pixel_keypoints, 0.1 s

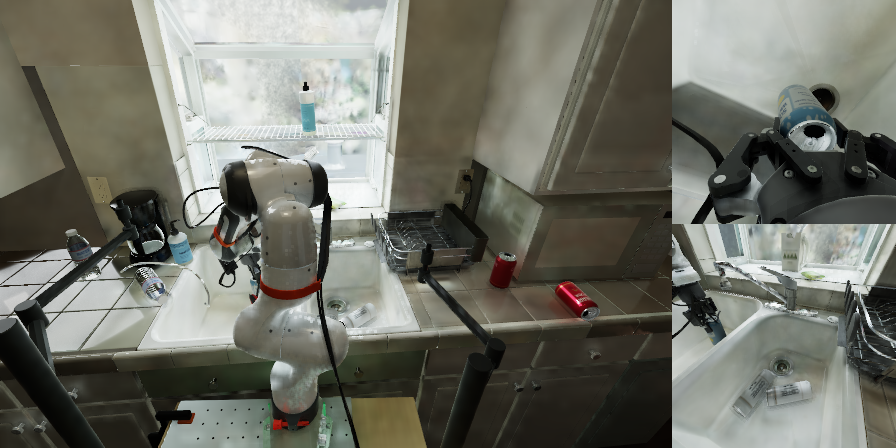R -291 227 1184, 16 85 50, -51 -36 78, 67. Camera 735, 0 -88 -48

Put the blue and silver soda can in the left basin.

R415568523427611528421595519
